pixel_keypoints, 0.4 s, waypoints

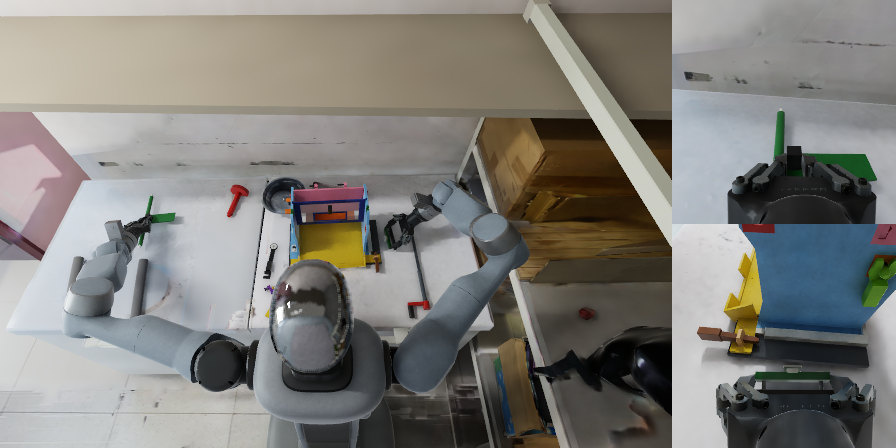R 200 56 1346, -58 52 62, -14 -82 56, 88. L -743 -27 1385, -7 -44 90, 99 -10 3, 18. Camera 1177, -1 -56 -83

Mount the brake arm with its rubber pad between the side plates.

R574495493554531502549508485 L300509494316488495311489495
